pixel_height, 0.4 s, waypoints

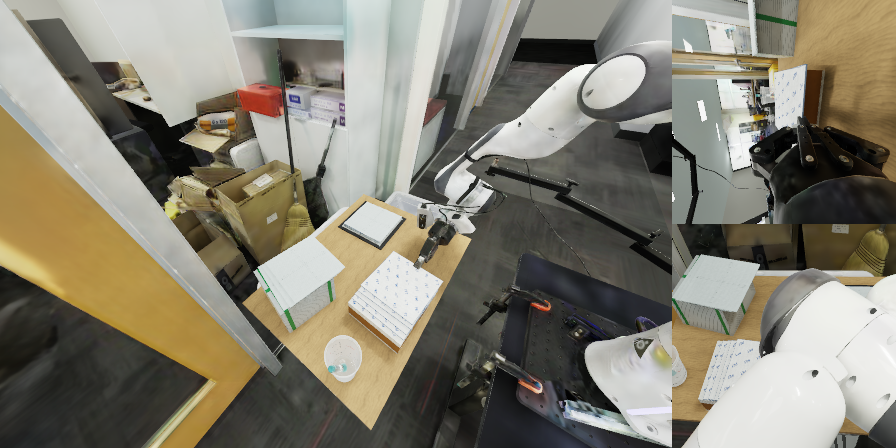R 235 639 443, -66 34 -67, 24 94 24, 4. Camera 753, -4 70 71, 100 5 0

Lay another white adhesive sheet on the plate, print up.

R419241210502515495496
